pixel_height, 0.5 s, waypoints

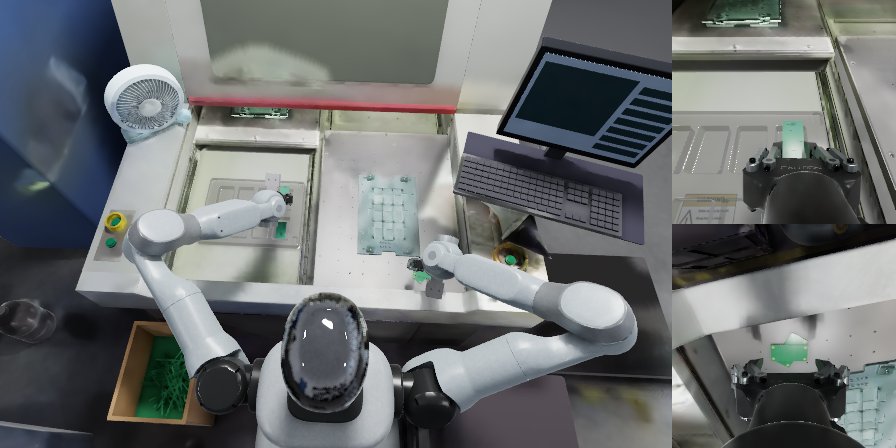R 290 1201 483, 7 95 30, -97 -1 25, 84. L -177 1244 784, 4 78 62, 100 -1 -5, 33. Camera 1301, 1 88 47, 100 -1 0

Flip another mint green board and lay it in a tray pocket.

R426271097500500500501 L283197051499500500467
